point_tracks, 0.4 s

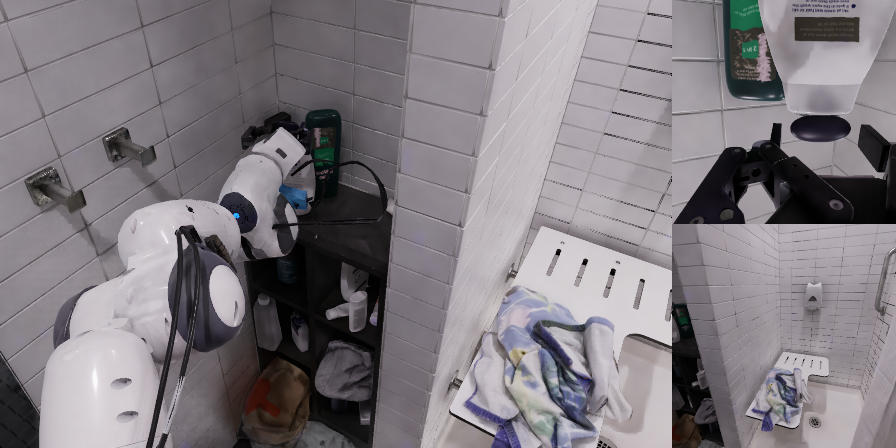R -106 -211 1136, 16 -57 81, -99 -10 12, 70. Camera 915, 0 -78 -63
0: (272.2, 151.2, 1.039)
1: (307.3, 127.2, 1.130)
2: (266.2, 123.7, 1.142)

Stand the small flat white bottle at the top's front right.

0: (269.7, 143.4, 1.013)
1: (305.9, 129.0, 1.114)
2: (264.3, 125.3, 1.125)
